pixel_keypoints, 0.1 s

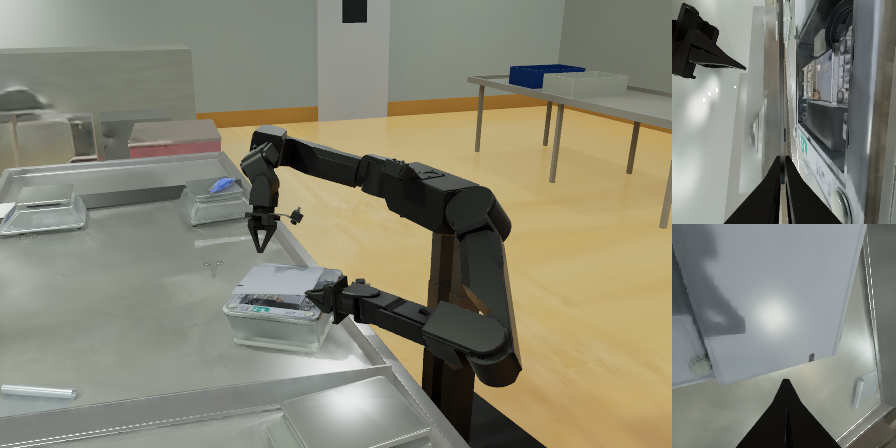R -196 63 1629, -8 100 -2, -21 -4 -98, 0. L -63 169 1521, -86 -10 50, 8 94 32, 4. Base. Camera 843, 0 -94 -34

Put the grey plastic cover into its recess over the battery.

R429468500 L517616500475610500474601501 B500500500
